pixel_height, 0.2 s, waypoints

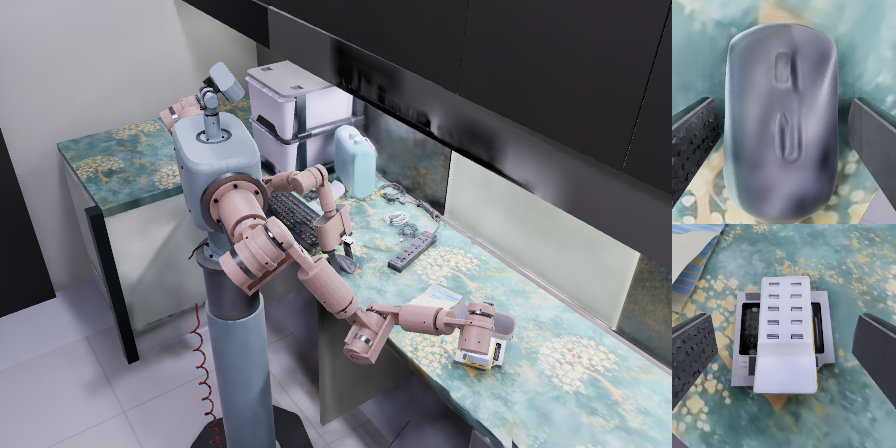R 392 1167 1208, 24 77 60, 93 -1 -36, 81. L 22 1275 1638, 22 97 -14, -52 0 -85, 74. Camera 1292, 0 56 83, 100 0 0

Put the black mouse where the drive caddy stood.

R483331122500500501501 L343259032500500500501
